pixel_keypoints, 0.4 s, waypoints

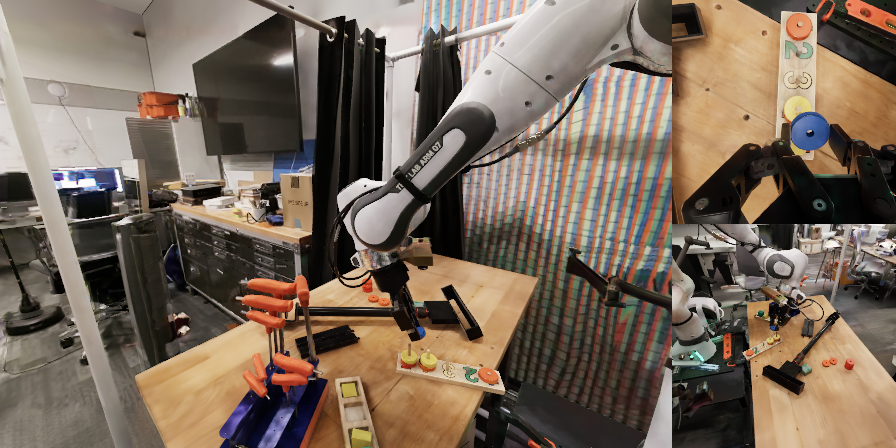R 172 231 594, 43 90 8, -26 21 -94, 36. Camera 474, -2 -97 -24

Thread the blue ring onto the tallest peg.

R547595520571659492570668549
